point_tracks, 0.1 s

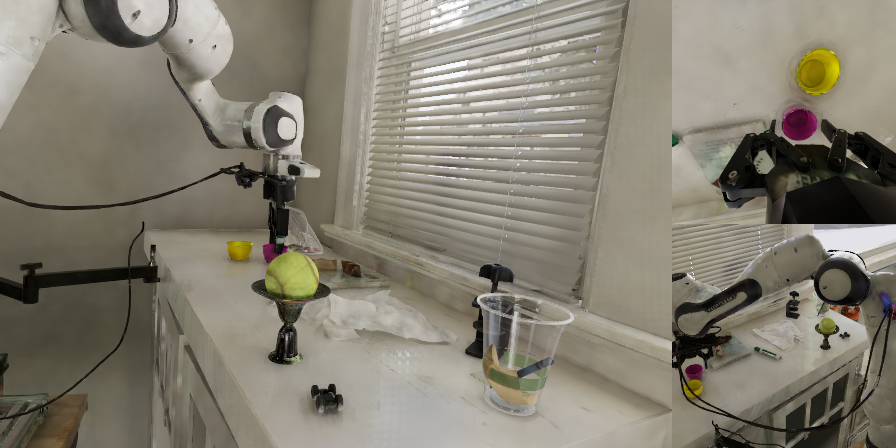R -139 58 1050, -9 99 14, -26 -16 95, 80. Camera 241, 9 -99 -13
0: (279.3, 197.2, 1.033)
1: (278.9, 253.6, 1.002)
2: (273.0, 244.6, 1.097)

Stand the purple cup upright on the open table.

0: (278.7, 197.1, 1.032)
1: (278.0, 253.5, 1.001)
2: (272.2, 244.7, 1.096)
